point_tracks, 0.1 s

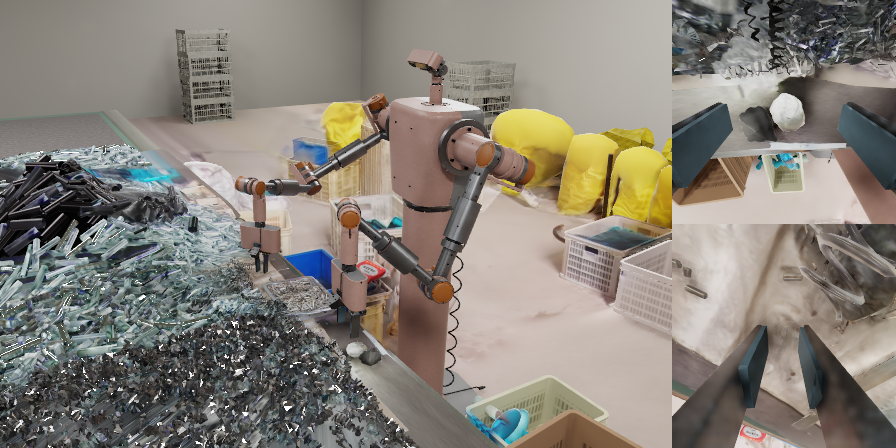R -256 154 2063, -1 94 34, -91 -14 38, 22. L 30 260 1532, -1 94 34, -38 -32 87, 78. Camera 844, 0 -94 -34
0: (260.6, 236.3, 2.022)
1: (267.2, 269.7, 2.055)
2: (256.6, 267.6, 2.071)
10: (348.7, 282.7, 1.491)
11: (340.5, 316.4, 1.575)
12: (355.6, 334.2, 1.490)

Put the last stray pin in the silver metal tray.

0: (260.9, 237.1, 2.023)
1: (267.4, 270.5, 2.056)
2: (256.8, 268.3, 2.072)
10: (348.7, 282.7, 1.492)
11: (340.4, 316.4, 1.575)
12: (355.6, 334.2, 1.490)
